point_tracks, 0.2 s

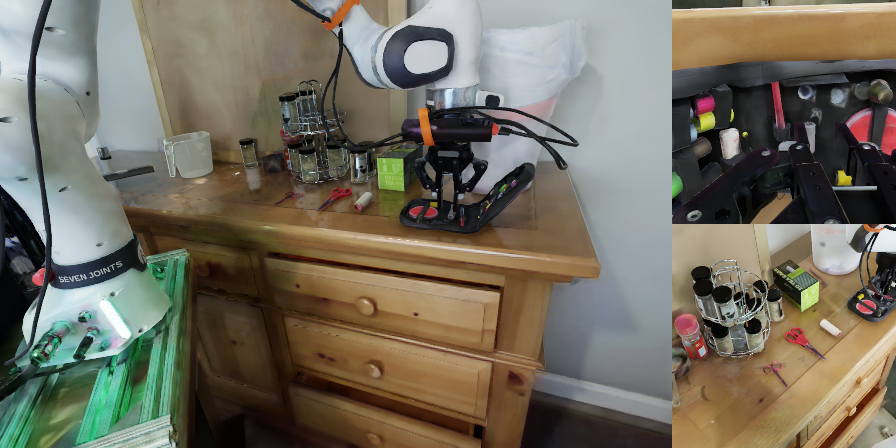R 219 -40 705, 10 89 44, -90 -11 42, 25. Camera 335, -10 -89 -44
0: (450.2, 142.8, 0.653)
1: (459.9, 204.7, 0.695)
2: (436.2, 202.8, 0.714)

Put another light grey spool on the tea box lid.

0: (451.3, 143.0, 0.654)
1: (461.1, 204.8, 0.696)
2: (437.7, 203.0, 0.715)
